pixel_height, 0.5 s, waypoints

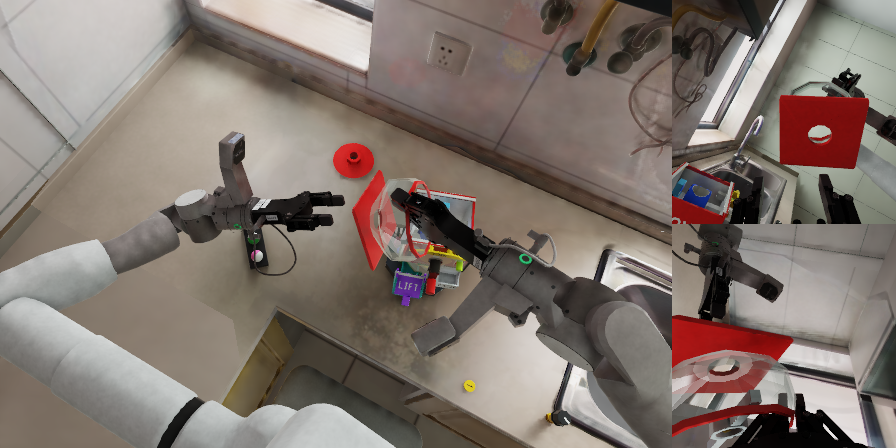R 84 535 275, -73 15 67, -21 -98 0, 6. L -9 667 322, 92 -37 -14, -32 -48 -81, 52. Camera 1024, 0 91 41, 100 0 0

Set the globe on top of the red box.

R355167437525502480494 L270184322507474535501
